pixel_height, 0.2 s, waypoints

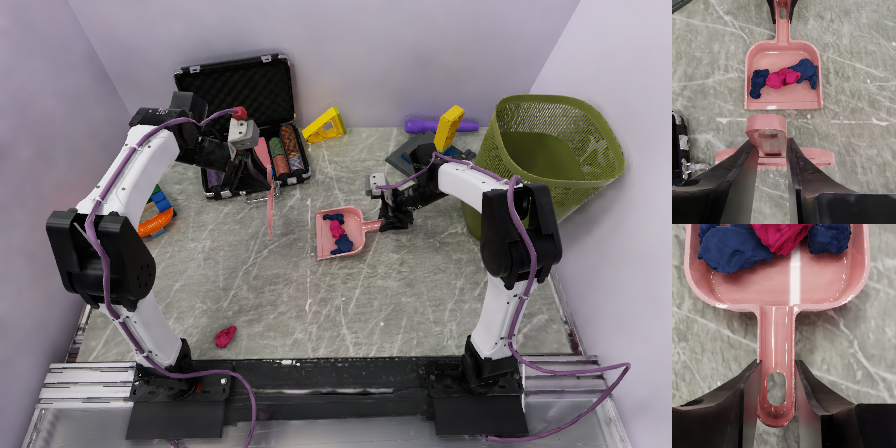R 131 798 486, -72 69 -4, -6 0 100, 26. L -131 620 481, 91 42 4, 5 0 -100, 22. Camera 858, 2 86 52, 100 -2 0

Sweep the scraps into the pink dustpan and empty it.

R389208130505500504474 L267180238501499500478
